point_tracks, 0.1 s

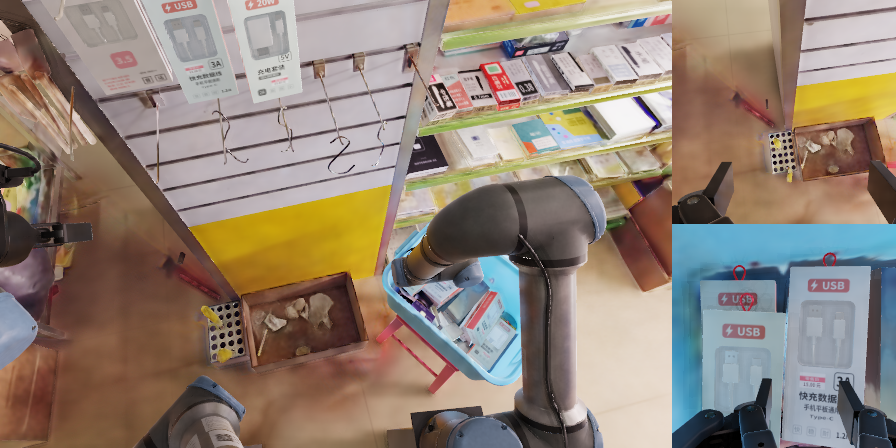R 352 144 1310, 17 48 86, 63 62 -47, 47. L -444 16 656, -4 -2 100, 100 -9 4, 88. Camera 1869, 0 -46 -89
0: (447.6, 253.1, 1.207)
1: (437.2, 261.8, 1.326)
2: (453.0, 275.8, 1.294)
10: (3.9, 238.7, 0.536)
11: (95.4, 231.2, 0.658)
12: (27.5, 237.2, 0.654)

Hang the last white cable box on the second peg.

0: (446.2, 255.9, 1.208)
1: (439.2, 261.3, 1.327)
2: (449.7, 270.7, 1.310)
